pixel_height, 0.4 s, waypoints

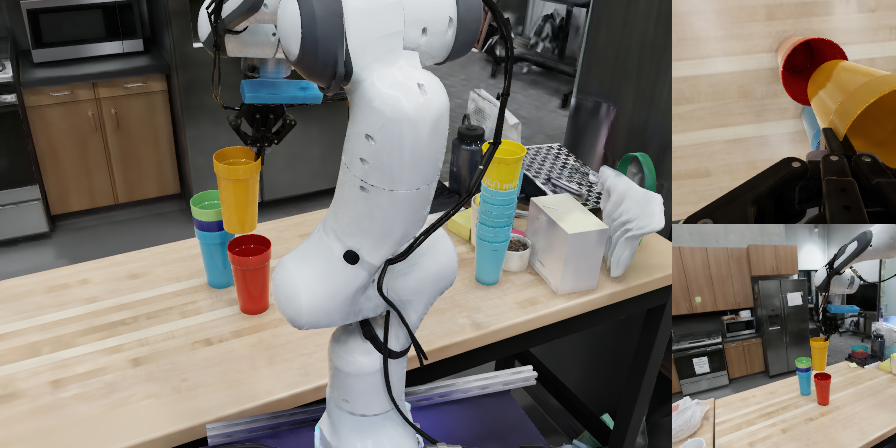R -147 531 1147, -12 99 -2, -94 -13 -31, 3. Camera 867, 0 51 86, 100 1 0

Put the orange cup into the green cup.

R231122379499503495497
